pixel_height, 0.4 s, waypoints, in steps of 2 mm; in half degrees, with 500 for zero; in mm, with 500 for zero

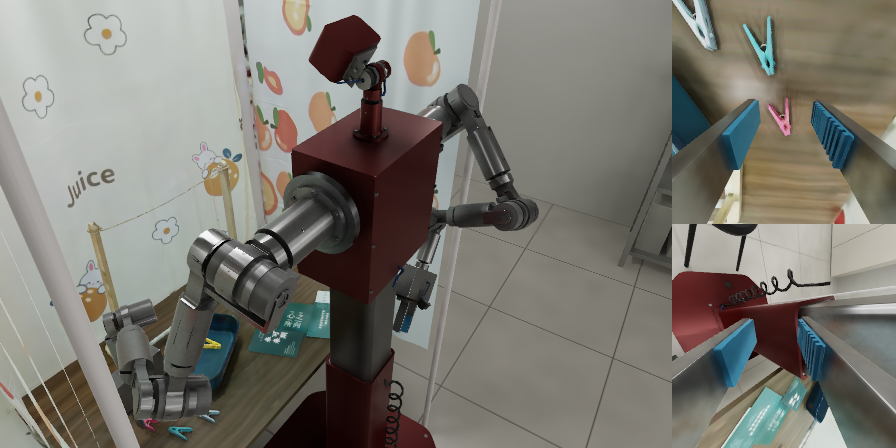R 174 1004 946, -33 74 -58, -51 -66 -55, 37. L -449 1072 729, 6 100 -2, -49 1 -87, 46. Camera 1142, 0 58 82, 100 0 0

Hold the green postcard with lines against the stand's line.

R393319068511500509499 L149414035500500500499
